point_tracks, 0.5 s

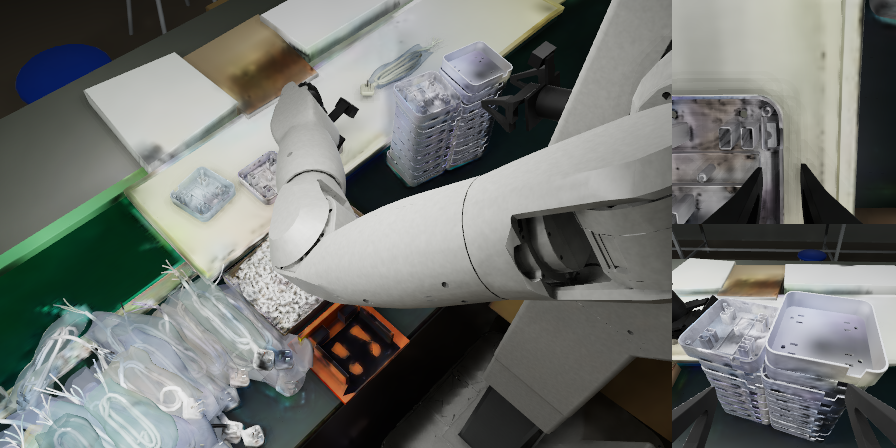R 313 -249 1082, -66 -34 67, 71 -58 41, 89. L -19 -150 1278, 22 37 90, 70 59 -41, 25. Camera 980, 0 -58 -82
0: (560.4, 105.0, 1.002)
1: (484.4, 106.6, 1.060)
2: (518.2, 78.8, 1.104)
10: (313.8, 128.9, 1.169)
11: (334.7, 162.3, 1.268)
12: (320.6, 151.3, 1.287)

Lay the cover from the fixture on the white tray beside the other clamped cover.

0: (559.6, 104.9, 1.000)
1: (483.5, 106.5, 1.058)
2: (517.4, 78.6, 1.103)
10: (313.5, 115.7, 1.135)
11: (337.3, 152.9, 1.231)
12: (318.2, 138.1, 1.256)
